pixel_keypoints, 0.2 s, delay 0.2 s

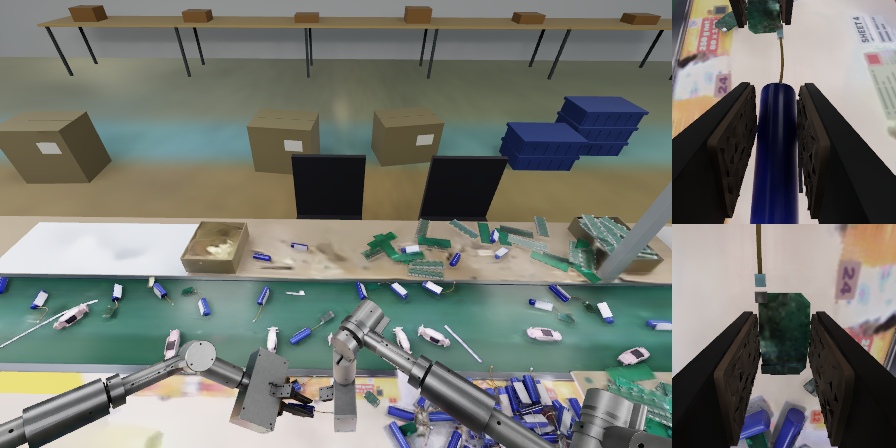R 19 431 755, 1 75 66, -1 -66 75, 23. L -75 429 750, 75 55 37, -11 66 -75, 19. Base. Camera 890, 0 -75 -66

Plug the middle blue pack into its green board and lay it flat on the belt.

R506741496505785500505760493 L424745500466779509468765490 B500500500
